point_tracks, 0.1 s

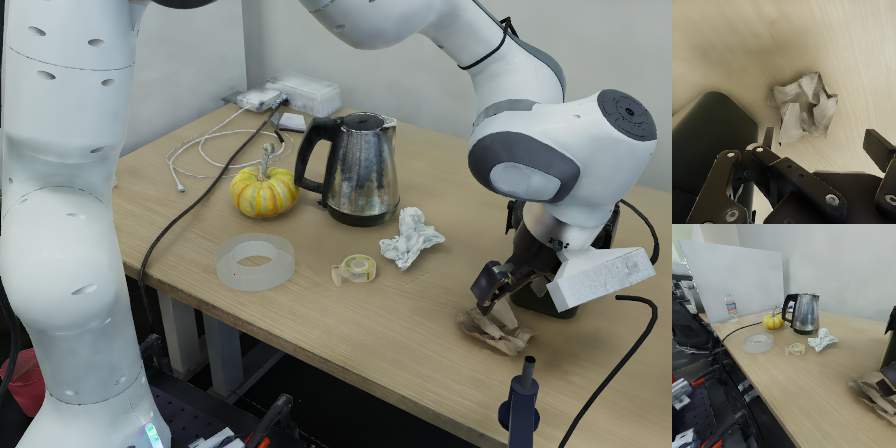R 238 106 951, -14 64 76, -89 24 -37, 88. Camera 695, -1 -84 -55
0: (542.1, 247.8, 0.861)
1: (540.6, 290.4, 0.972)
2: (477.5, 312.8, 0.931)

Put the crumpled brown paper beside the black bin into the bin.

0: (543.2, 252.0, 0.866)
1: (540.0, 293.1, 0.978)
2: (478.3, 316.0, 0.936)
